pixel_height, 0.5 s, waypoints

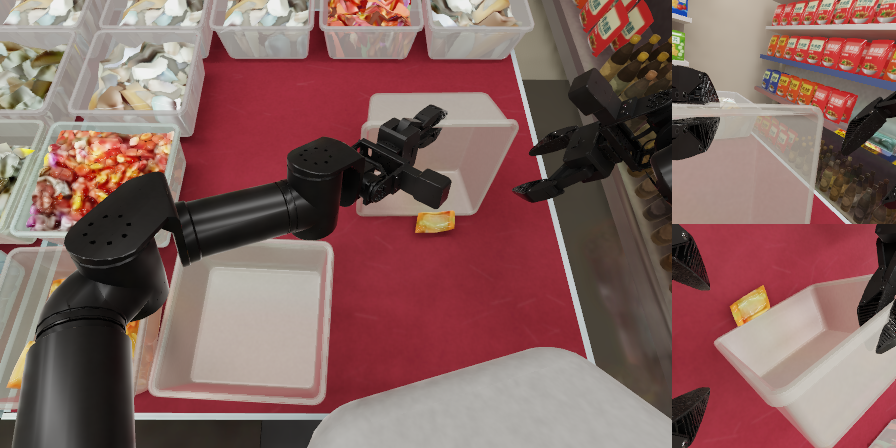R 353 637 396, -43 87 25, 51 0 86, 92. L 203 584 490, 70 24 68, 0 94 -33, 7. Camera 855, 0 91 41, 100 0 0

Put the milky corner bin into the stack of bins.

R531173220499500499500 L444110279500500500494
